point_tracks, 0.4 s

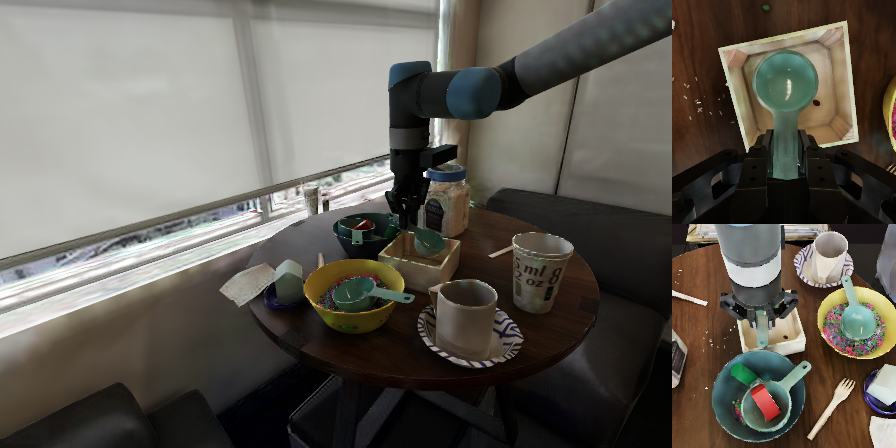R 154 -8 721, 8 92 38, -71 32 -63, 21. Camera 393, -7 -92 -38
0: (409.0, 164.3, 0.676)
1: (414.1, 217.2, 0.734)
2: (403.1, 223.3, 0.708)

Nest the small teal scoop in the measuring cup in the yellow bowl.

0: (403.4, 145.6, 0.619)
1: (408.5, 206.7, 0.667)
2: (398.4, 207.9, 0.665)
